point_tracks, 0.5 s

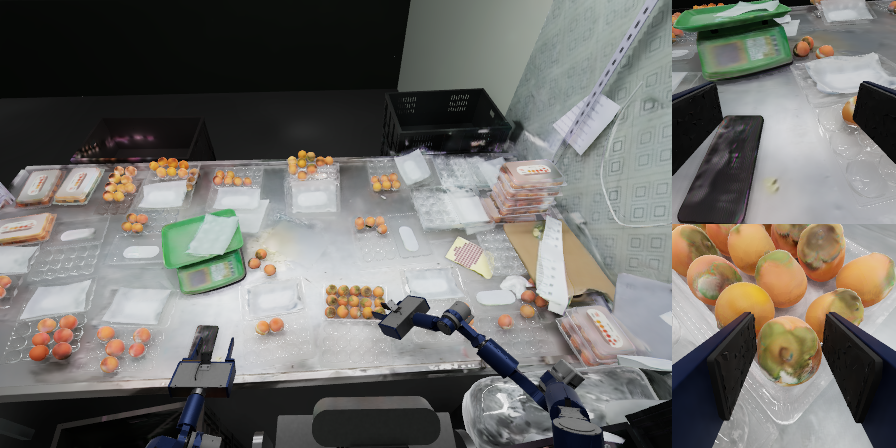R 156 307 1269, -50 6 86, 72 -52 46, 41. L -363 362 1088, -3 -46 89, 100 3 4, 86. Camera 1200, 1 -66 -76
0: (402.4, 315.9, 1.165)
1: (374.2, 316.0, 1.255)
2: (385.6, 305.1, 1.283)
10: (204.6, 376.2, 0.982)
11: (234.1, 343.4, 1.091)
12: (198.8, 342.9, 1.086)

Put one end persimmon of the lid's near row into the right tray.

0: (403.1, 313.2, 1.148)
1: (374.9, 313.0, 1.239)
2: (385.5, 303.0, 1.264)
